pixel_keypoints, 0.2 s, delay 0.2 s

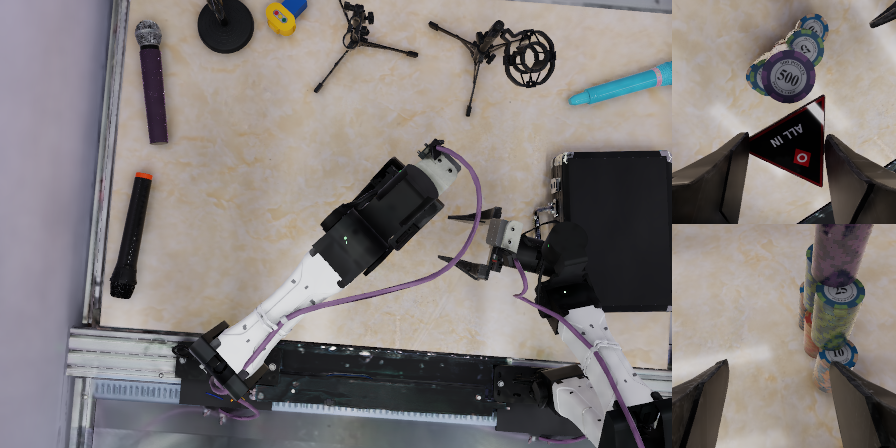R 200 25 1137, -96 -23 17, 25 -97 8, 66. L 88 -26 1038, 35 -30 89, 71 70 -4, 53. Camera 1281, 0 -5 -100

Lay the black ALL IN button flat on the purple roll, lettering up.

R682546500608557500620486500 L539501504574488504546448504
